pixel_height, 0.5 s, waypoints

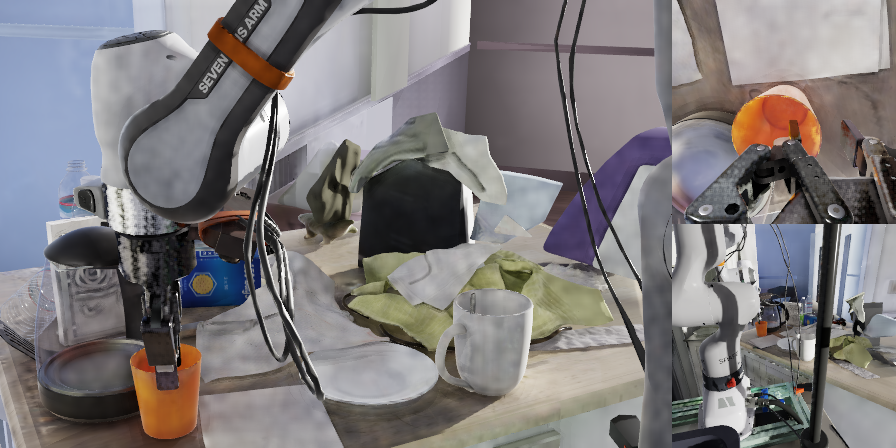R -174 402 821, 2 99 12, 11 11 -99, 38. Camera 492, 0 29 96, 100 0 0

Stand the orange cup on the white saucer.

R165382073500501503500
